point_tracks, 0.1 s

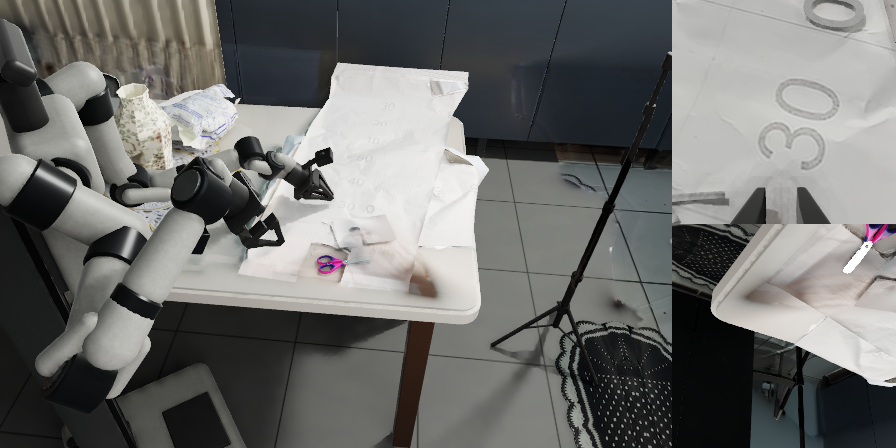R -119 1 979, 49 42 76, -48 -60 64, 89. L -18 -74 1481, 75 46 46, 3 69 -73, 11. Camera 985, 0 -73 -68
0: (222.8, 191.9, 0.888)
1: (280.3, 244.2, 0.944)
2: (255.0, 206.0, 1.014)
10: (292.8, 172.4, 1.425)
11: (329.1, 199.5, 1.470)
12: (328.9, 191.9, 1.492)

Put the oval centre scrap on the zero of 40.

0: (222.8, 191.9, 0.888)
1: (280.3, 244.1, 0.944)
2: (255.0, 206.1, 1.014)
10: (298.8, 167.0, 1.431)
11: (336.0, 190.5, 1.481)
12: (335.4, 185.6, 1.495)
